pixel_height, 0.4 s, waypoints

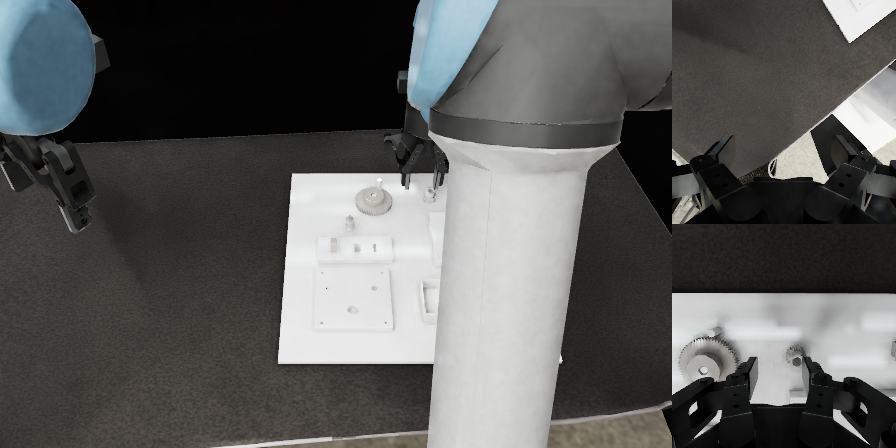R 142 663 747, 0 100 0, 100 0 0, 40. L -279 406 424, -2 100 1, 80 2 -60, 85. Camera 717, 0 72 70, 100 0 0

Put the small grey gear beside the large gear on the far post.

R432177055500500500499 L050202311
